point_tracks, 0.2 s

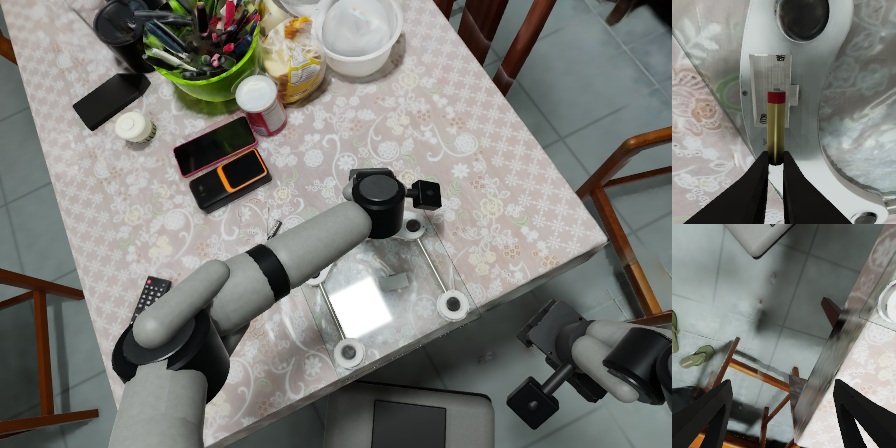R 300 176 623, 11 31 94, -69 -66 30, 66. L 59 -14 799, 4 31 95, 3 95 -31, 9. Camera 809, -11 -31 -95
0: (590.5, 347.0, 0.510)
1: (580.3, 375.1, 0.611)
2: (528.3, 329.1, 0.636)
10: (371.8, 190.5, 0.684)
11: (369.7, 223.8, 0.794)
12: (368.9, 208.4, 0.803)

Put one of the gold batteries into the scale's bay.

0: (590.5, 347.0, 0.510)
1: (580.4, 375.2, 0.611)
2: (528.2, 328.9, 0.636)
10: (373.1, 190.1, 0.685)
11: (371.5, 222.0, 0.796)
12: (370.9, 209.6, 0.803)
